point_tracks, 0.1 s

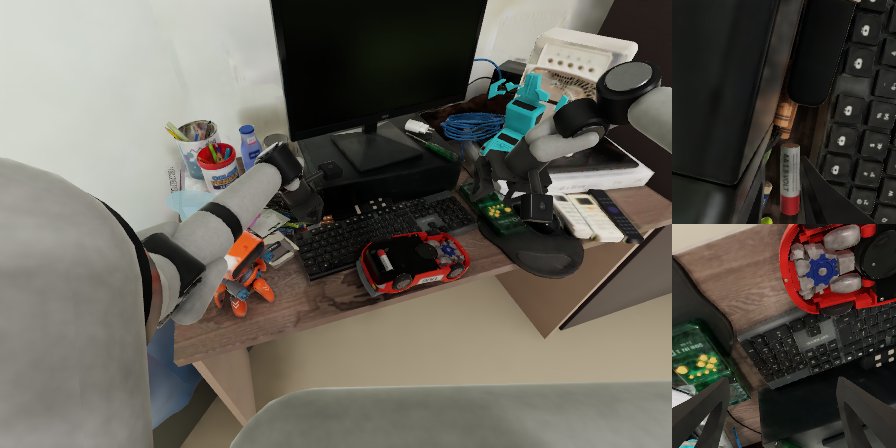R 299 -51 641, -17 53 83, -99 -10 -14, 69. L -51 -17 787, 33 51 80, 51 61 -60, 22. Base. Camera 586, -1 -70 -71
0: (531.9, 153.7, 0.542)
1: (511.9, 200.0, 0.648)
2: (469.6, 195.1, 0.635)
10: (292.5, 186.6, 0.691)
11: (318.5, 222.2, 0.774)
12: (310.2, 211.7, 0.799)
base: (0.000, 0.000, 0.000)

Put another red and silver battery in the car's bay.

0: (531.9, 153.7, 0.542)
1: (512.2, 200.0, 0.648)
2: (469.3, 195.0, 0.635)
10: (292.4, 189.1, 0.696)
11: (318.3, 224.2, 0.779)
12: (310.1, 213.8, 0.804)
